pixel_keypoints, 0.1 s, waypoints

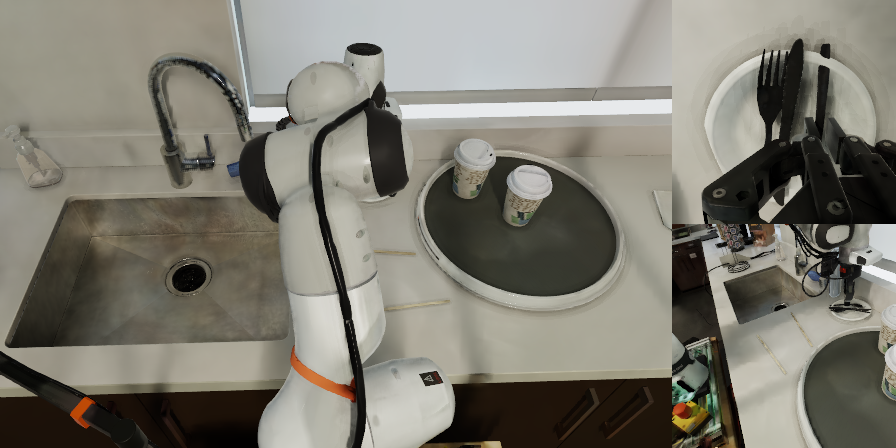R 56 -124 1273, 0 65 76, -83 -43 36, 14. Camera 913, 0 -65 -76

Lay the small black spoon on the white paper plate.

R525352476530415477517406479
